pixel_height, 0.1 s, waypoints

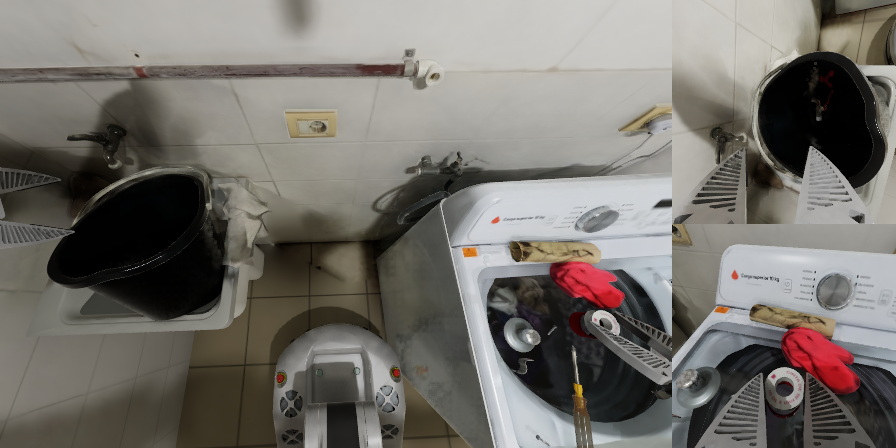R 559 500 -22, -21 69 69, 96 -1 29, 52. L -468 357 166, -12 88 45, 13 47 -88, 78. Camera 560, 1 93 36, 100 -1 0

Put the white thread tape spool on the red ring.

R603326047499500500499 L053207204499500500502
